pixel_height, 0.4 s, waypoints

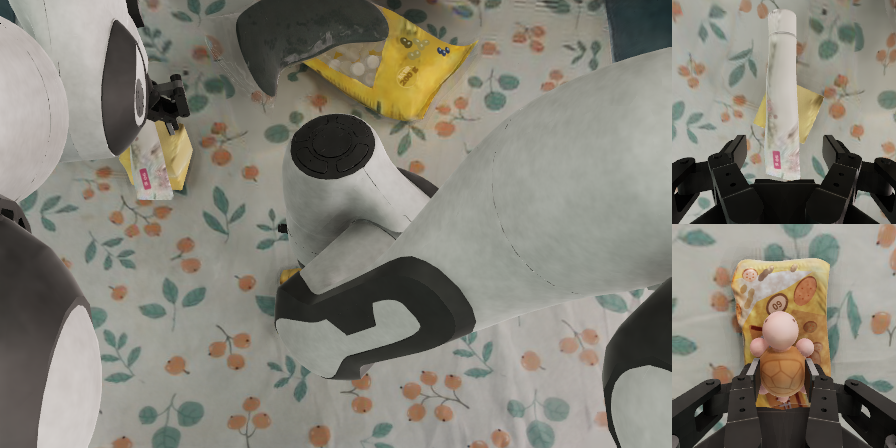R -6 827 311, -1 100 0, -3 0 -100, 36. L -238 733 478, -4 99 16, 97 0 25, 68. Camera 870, 0 90 43, 100 0 0

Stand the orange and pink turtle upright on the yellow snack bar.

R332289044500500500485 L138131136500500500501
